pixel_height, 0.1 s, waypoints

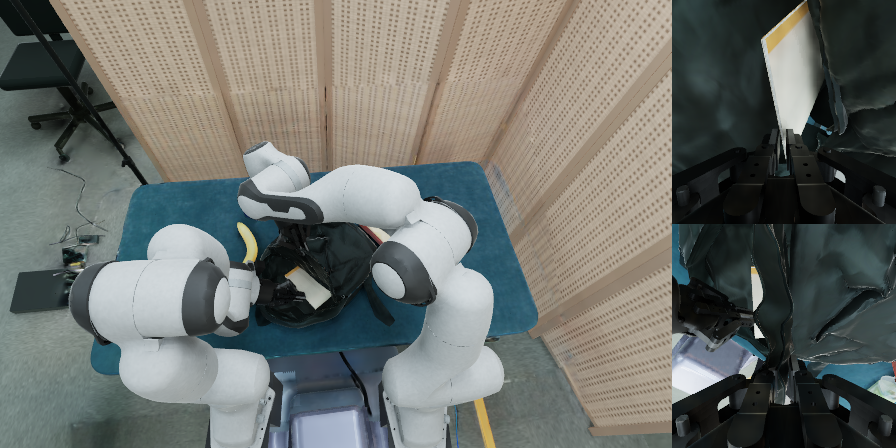R -102 958 500, 29 87 -39, 64 12 76, 9. L -119 1097 404, 79 61 11, 56 -78 28, 7. Camera 1176, 0 85 52, 100 0 0

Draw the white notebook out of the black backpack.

R302248218500500500491 L288299108483491484494
